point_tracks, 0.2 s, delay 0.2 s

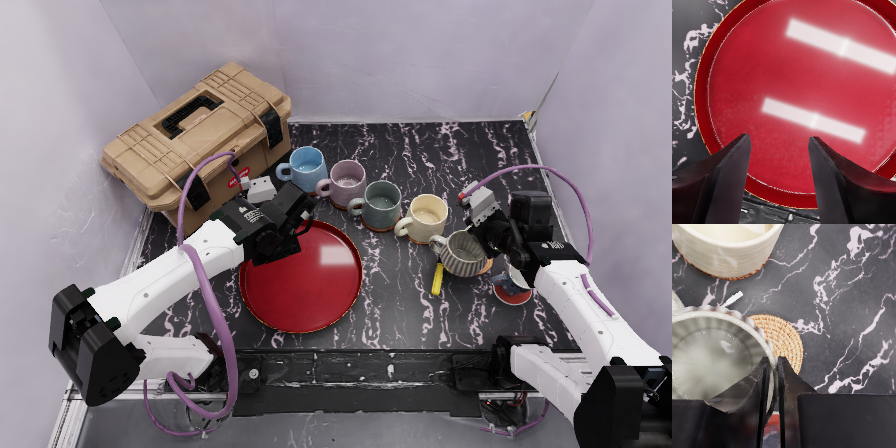R 322 26 838, -23 -23 94, 78 -62 4, 7. L -130 54 785, -16 -2 99, 94 -30 15, 42. Camera 852, -3 -51 -86
0: (513.0, 251.3, 0.725)
1: (472.3, 239.1, 0.838)
2: (481.3, 231.7, 0.839)
10: (274.8, 255.0, 0.666)
11: (289.0, 244.6, 0.789)
12: (261.1, 253.6, 0.780)

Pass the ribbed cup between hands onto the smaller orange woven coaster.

0: (534.0, 233.9, 0.744)
1: (482.6, 225.5, 0.844)
2: (487.2, 218.7, 0.847)
10: (275.9, 255.1, 0.670)
11: (288.7, 243.8, 0.792)
12: (261.0, 253.0, 0.783)
